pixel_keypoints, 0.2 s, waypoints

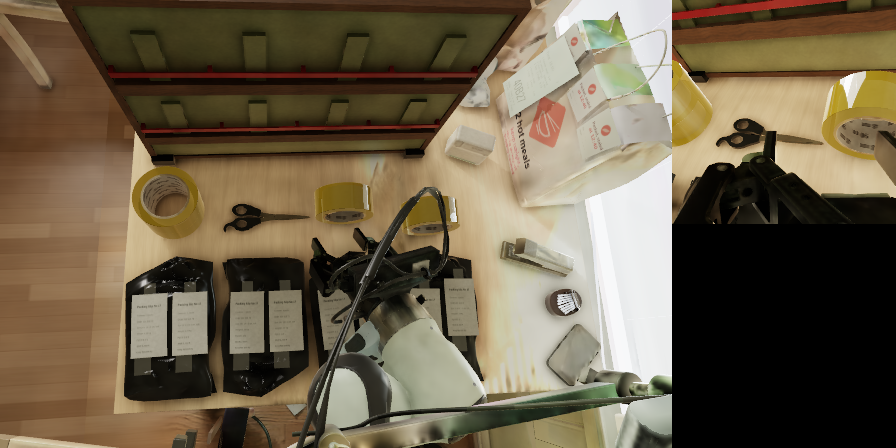R 0 24 787, -46 -61 65, 88 -21 42, 73. Camera 899, 13 -26 -96

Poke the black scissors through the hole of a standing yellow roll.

R530586500464527501517502501
